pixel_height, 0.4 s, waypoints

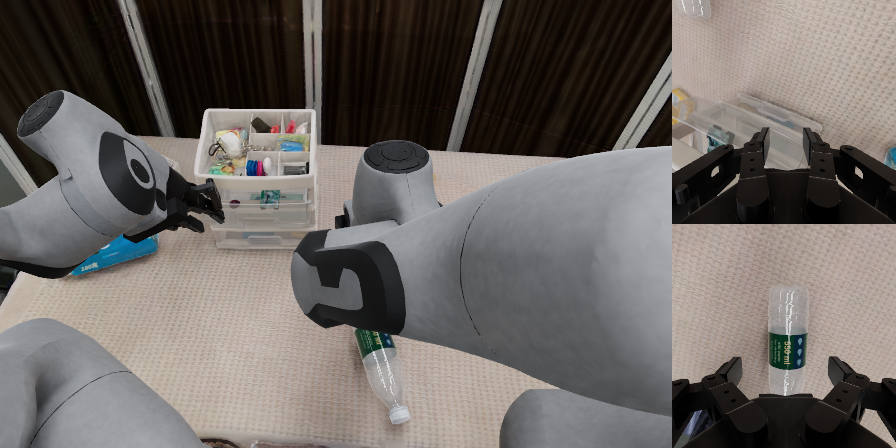R 65 664 365, 0 100 -1, 96 0 27, 85. L -224 628 521, 34 90 27, -90 40 -19, 34. Camera 793, 0 77 63, 100 0 0

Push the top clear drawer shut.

R384337107502495500499 L212207157516500500500
